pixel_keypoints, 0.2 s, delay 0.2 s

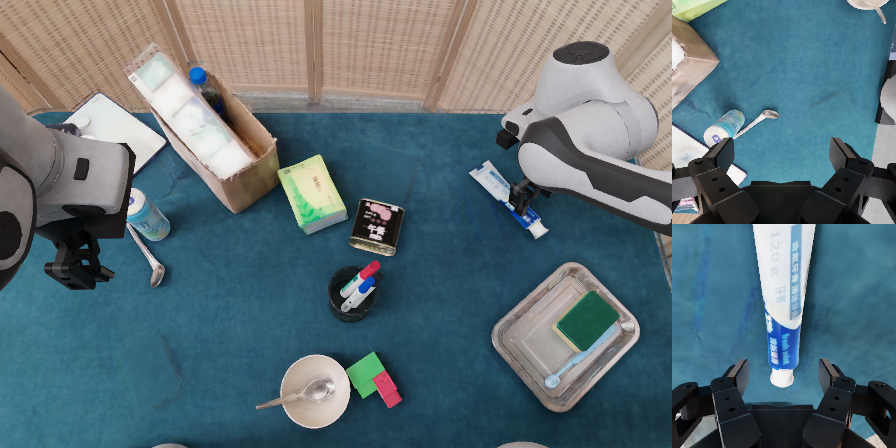R 388 -46 873, 16 58 80, 82 -53 22, 62. L -284 19 560, -2 36 93, 2 93 -36, 85. Camera 865, 2 -36 -93

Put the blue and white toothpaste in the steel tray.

R701410536672488531704456532 L223465500269587498282464501
